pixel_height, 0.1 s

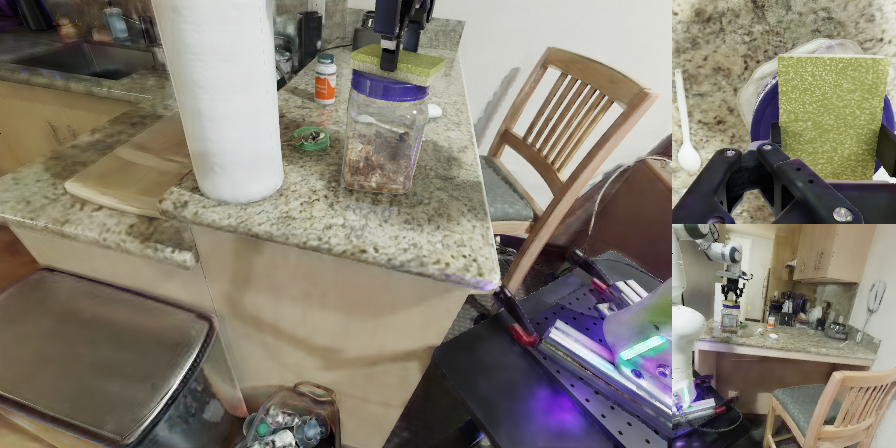R 96 123 487, 2 100 -2, -52 0 -85, 67. Camera 311, 4 66 75, 100 -6 0

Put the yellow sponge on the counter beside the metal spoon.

R398064184503500502459
